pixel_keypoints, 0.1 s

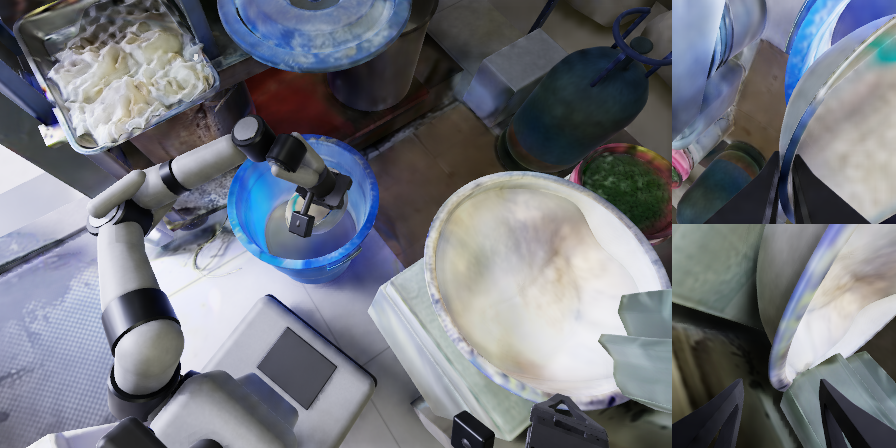R 278 242 419, 53 -18 83, 2 -98 -22, 48. L 5 -44 733, 35 36 86, -83 -31 47, 8. Camera 1324, 0 -32 -95

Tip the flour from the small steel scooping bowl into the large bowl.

R725888501717827502727753499 L478425408501469415510473418
